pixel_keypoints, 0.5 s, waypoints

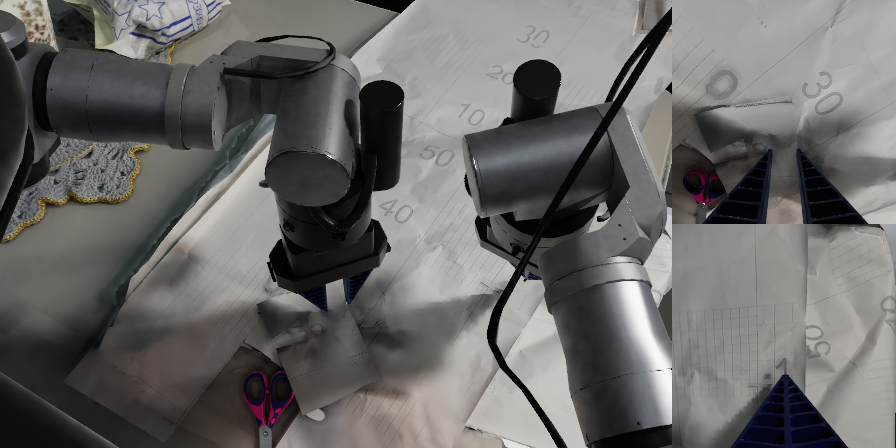R 219 54 770, 22 30 93, 83 44 -34, 1. L 0 86 771, 4 56 83, 94 -30 16, 26. Camera 711, 0 -57 -82

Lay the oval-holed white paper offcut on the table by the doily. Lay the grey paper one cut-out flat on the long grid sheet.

R696527501685566499698576501 L493544506525609509477638506
